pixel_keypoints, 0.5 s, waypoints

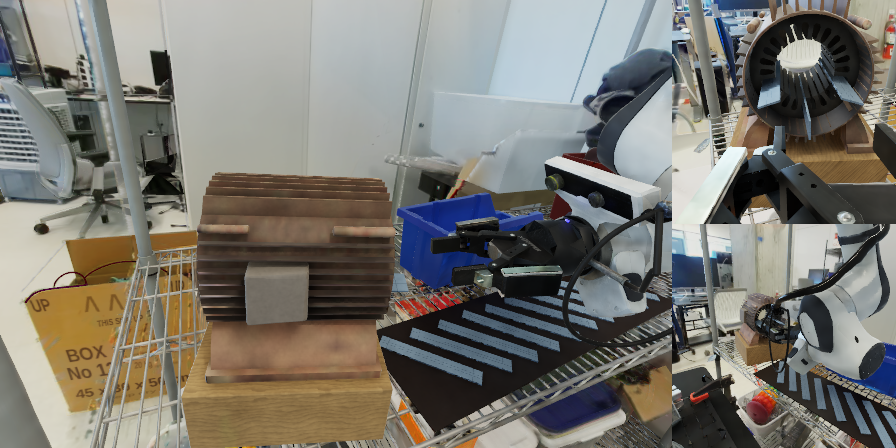R 134 44 402, -99 10 -5, -8 -42 90, 68. Camera 365, 7 -91 -42

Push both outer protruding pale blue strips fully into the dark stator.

R659540466572587466553531462
